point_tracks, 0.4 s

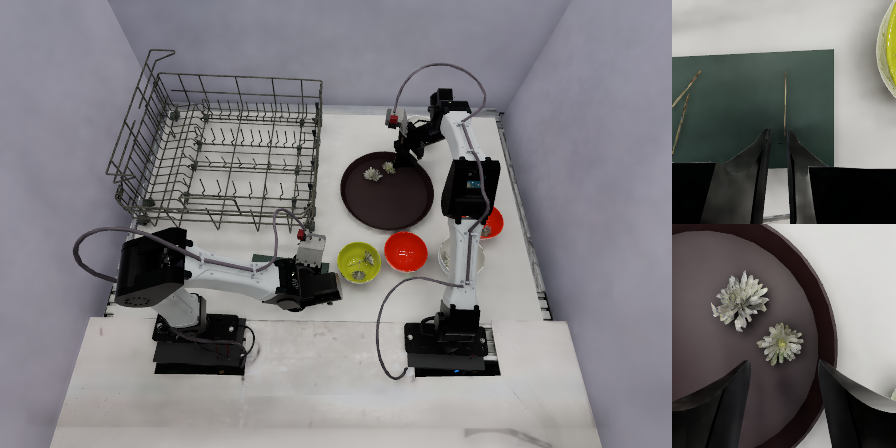R 179 -200 1134, -72 19 67, 20 -87 46, 56. L -76 144 979, 7 -23 97, 98 17 -3, 13. Camera 976, 2 -47 -88
0: (432.6, 142.7, 1.054)
1: (394.9, 166.6, 1.116)
2: (398.1, 146.3, 1.151)
10: (298.3, 300.2, 0.863)
11: (312.5, 281.5, 0.979)
12: (299.9, 279.3, 0.980)

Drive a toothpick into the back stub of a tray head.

0: (429.5, 144.5, 1.065)
1: (391.4, 167.8, 1.122)
2: (394.0, 147.5, 1.158)
10: (298.4, 300.1, 0.863)
11: (312.6, 281.5, 0.979)
12: (299.9, 279.2, 0.980)
